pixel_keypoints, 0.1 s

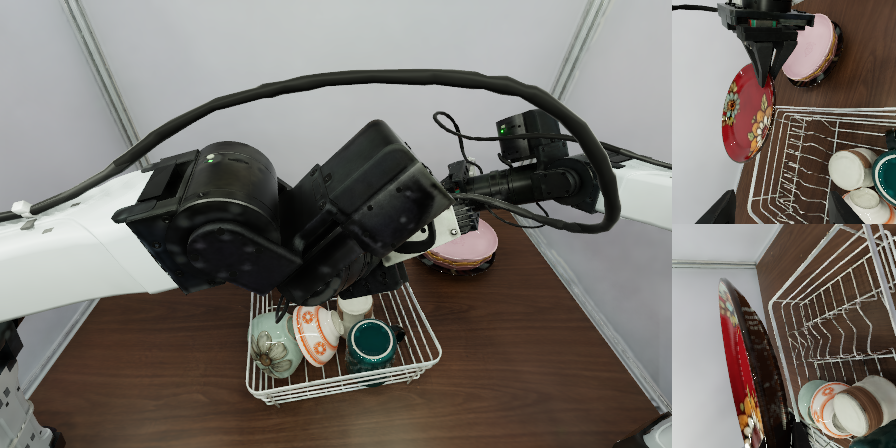R 147 -34 540, -80 15 57, 45 79 42, 8. L 53 15 379, 39 -6 92, 27 96 -5, 54. Camera 582, 0 -77 -63

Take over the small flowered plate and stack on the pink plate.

R666462532595468558598482549 L522576554563609523536526560
